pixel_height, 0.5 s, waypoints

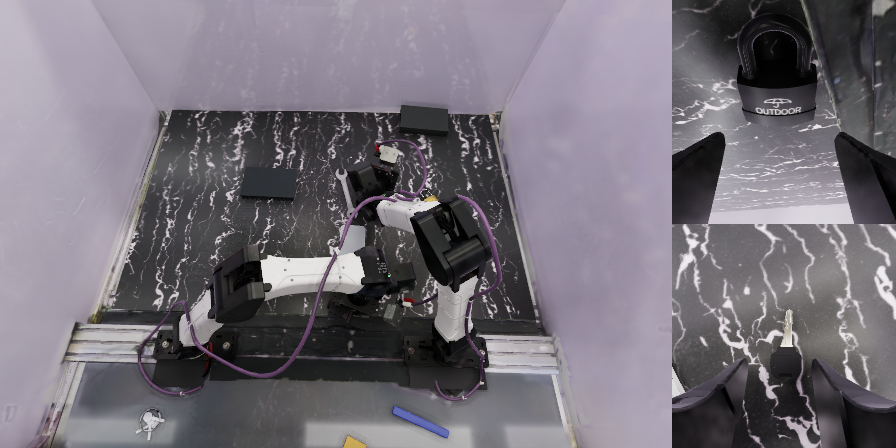R 117 882 578, 27 52 81, 94 3 -33, 47. L 8 872 246, -11 99 5, -36 1 -93, 80. Camera 929, 0 89 46, 100 0 0

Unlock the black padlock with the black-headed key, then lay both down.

R379187039501504496499 L340297056500500503501
